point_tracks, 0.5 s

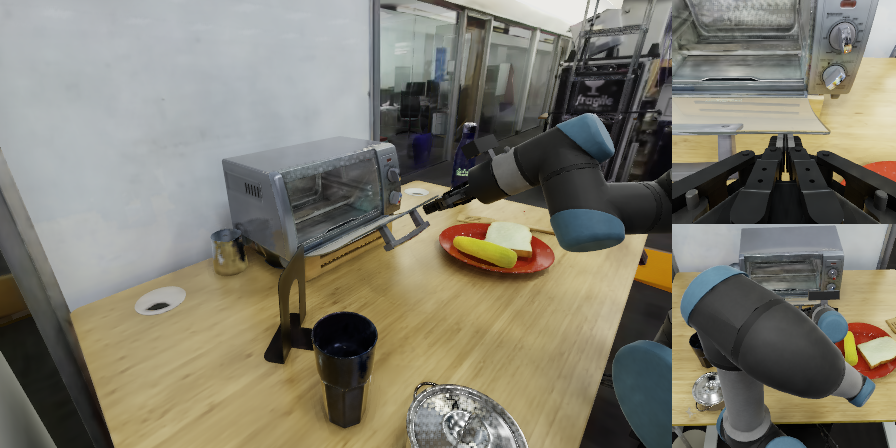R 206 -36 691, -58 31 75, 69 -30 66, 1. Camera 401, -2 -91 -41
0: (485.1, 183.9, 0.601)
1: (430.3, 208.2, 0.684)
2: (435.2, 205.5, 0.698)

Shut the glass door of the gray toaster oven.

0: (441.4, 129.8, 0.627)
1: (397.4, 165.6, 0.709)
2: (402.6, 163.9, 0.722)
